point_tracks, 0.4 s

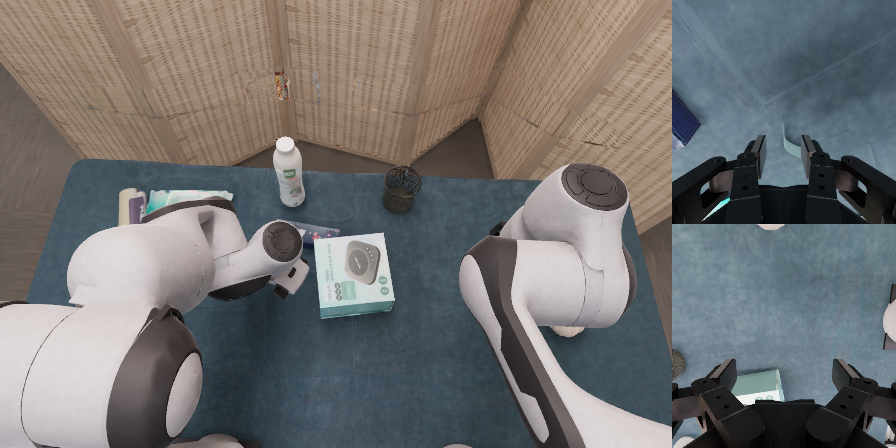R 272 98 784, -2 43 90, -5 90 -43, 85. L -191 105 1041, -32 23 92, -49 79 -37, 32. Camera 1047, 2 -43 -90
0: (519.7, 255.2, 0.675)
1: (490.0, 252.3, 0.806)
2: (495.9, 310.3, 0.761)
10: (261.7, 261.5, 0.931)
11: (246.8, 279.1, 1.032)
12: (259.4, 260.5, 1.051)

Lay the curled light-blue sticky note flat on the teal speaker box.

10: (260.7, 264.4, 0.964)
11: (246.5, 281.8, 1.064)
12: (258.7, 263.6, 1.084)
